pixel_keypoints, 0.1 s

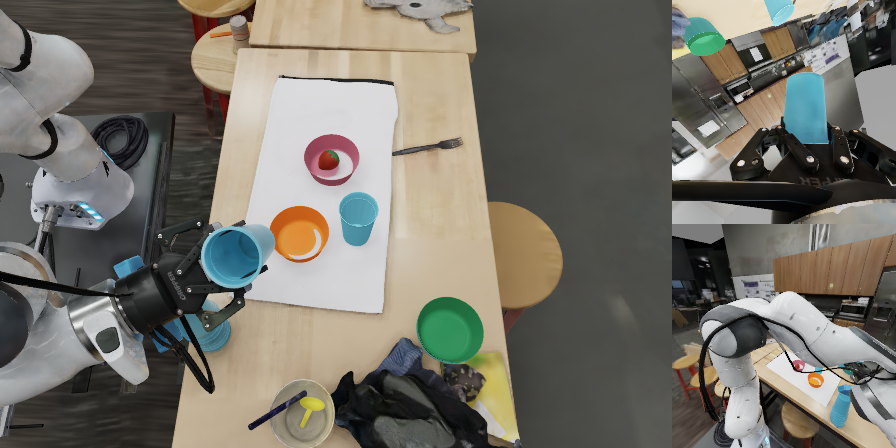R -110 30 612, 87 -45 20, -44 -89 -8, 61. Camera 902, 0 -45 -89

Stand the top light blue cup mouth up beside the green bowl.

R358590510449552523437512538
